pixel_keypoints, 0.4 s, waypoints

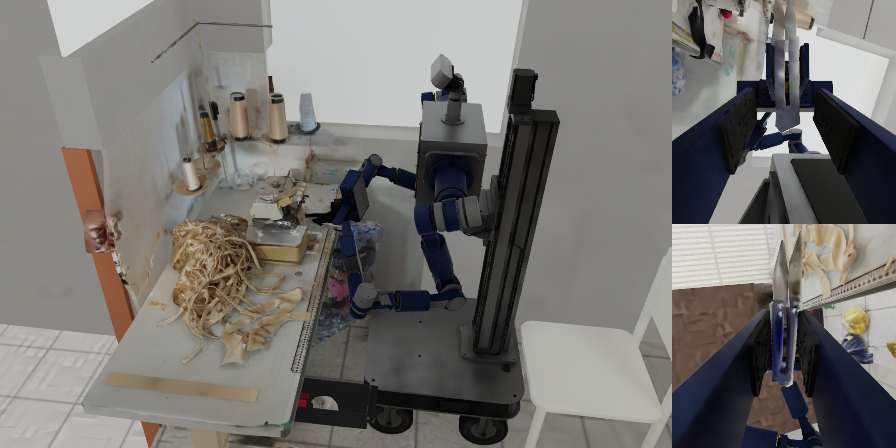R 8 2 1846, -41 71 -57, 19 68 71, 18. L 36 20 1823, -9 -71 70, -18 -68 -71, 43. Camera 1232, 0 -83 -56

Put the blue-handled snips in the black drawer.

R518462500502498504503504497 L516553500511506509512513492
